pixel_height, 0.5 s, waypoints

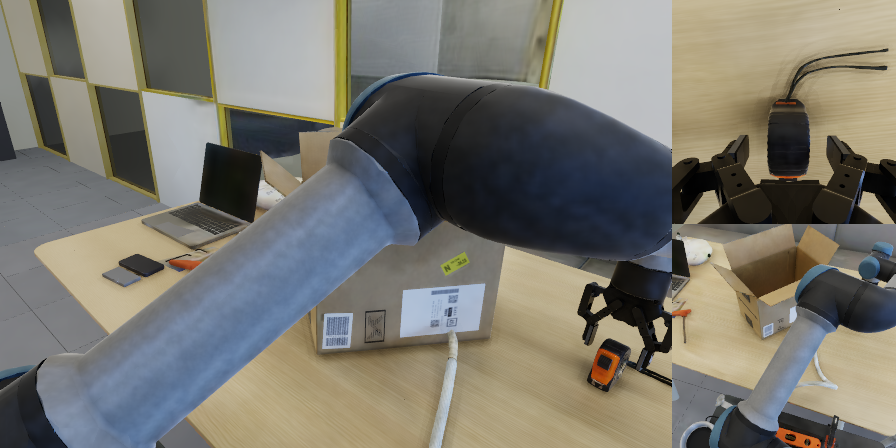R 459 482 599, -16 98 -13, 63 0 -77, 70. Camera 538, 0 39 92, 100 0 0

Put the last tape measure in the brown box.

R614351055500500500430
